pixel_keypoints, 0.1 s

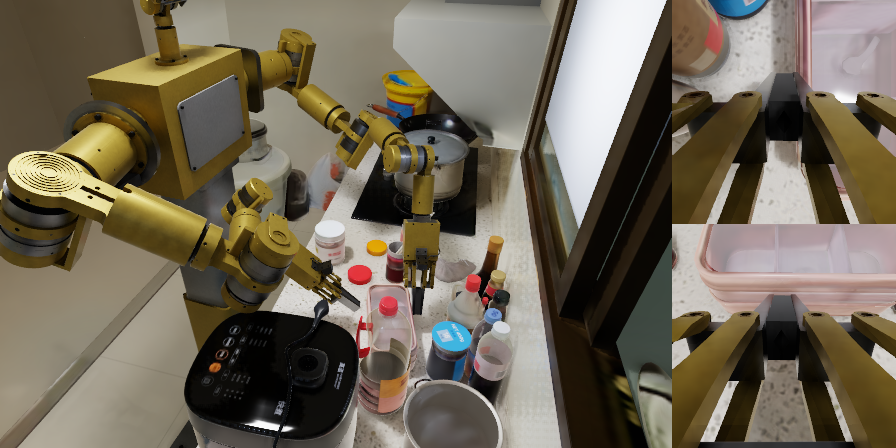R 44 202 1110, 71 59 38, -2 56 -83, 0. L 204 212 1111, -1 98 22, -100 -2 4, 0. Camera 873, 0 -83 -56

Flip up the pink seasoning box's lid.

R492585509525620508526628508
